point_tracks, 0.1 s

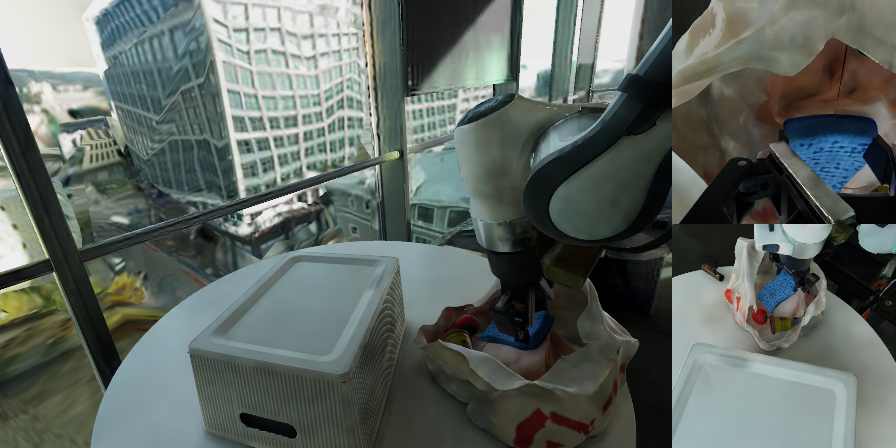R 298 155 546, 38 83 41, -70 54 -46, 55. Camera 498, -11 -93 -34
0: (517.8, 264.0, 0.497)
1: (541.9, 309.8, 0.563)
2: (519.8, 343.0, 0.529)

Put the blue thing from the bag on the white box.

0: (517.5, 262.4, 0.495)
1: (536.1, 317.2, 0.552)
2: (525.8, 332.4, 0.536)
